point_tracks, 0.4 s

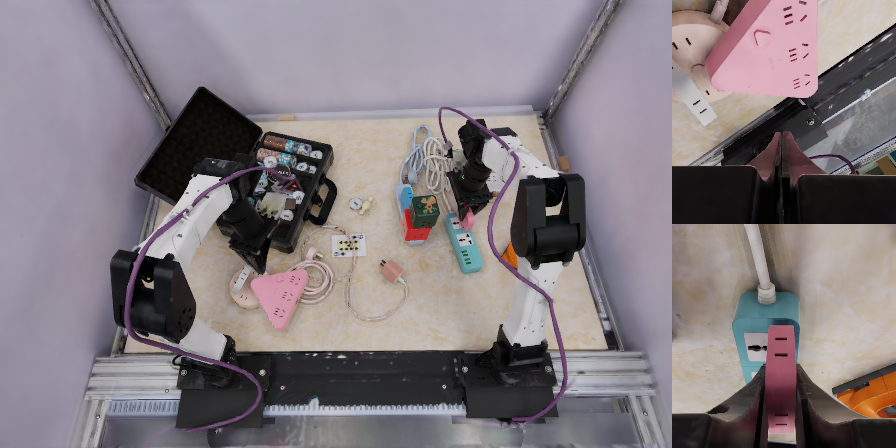R 324 -25 1058, 1 44 90, 98 -17 8, 16. L -159 91 905, 32 61 72, 80 23 -55, 0. Camera 982, -4 -49 -87
0: (479.1, 189.2, 0.950)
1: (457.9, 215.1, 1.057)
2: (471.7, 212.8, 1.059)
10: (233.9, 232.9, 0.818)
11: (265.1, 267.7, 0.899)
12: (258.6, 265.1, 0.910)

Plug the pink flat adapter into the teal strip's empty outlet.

0: (478.8, 189.1, 0.952)
1: (451.3, 216.4, 1.056)
2: (477.9, 211.8, 1.062)
10: (233.9, 232.9, 0.818)
11: (265.1, 267.7, 0.899)
12: (258.5, 265.1, 0.910)
